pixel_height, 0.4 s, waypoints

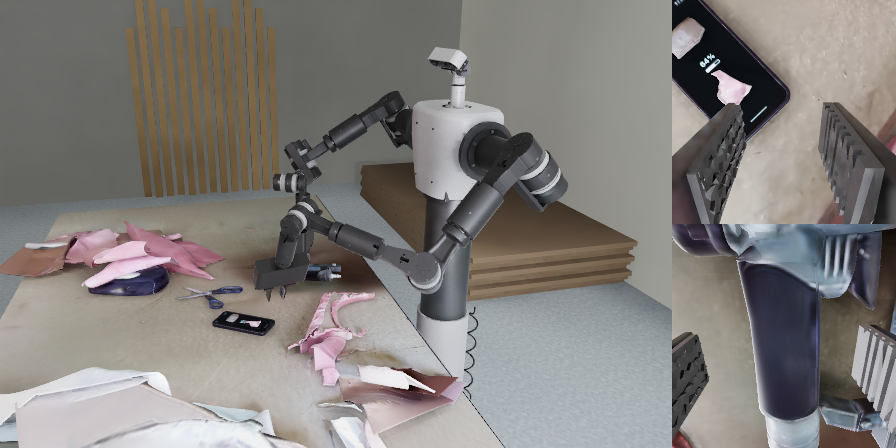R -107 811 1825, 0 100 -1, 17 1 98, 64. L -170 760 1503, -21 88 42, 90 0 44, 35. Camera 874, 0 34 94, 100 0 0

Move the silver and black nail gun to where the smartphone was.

R304276021500499500500 L276295112501500500499
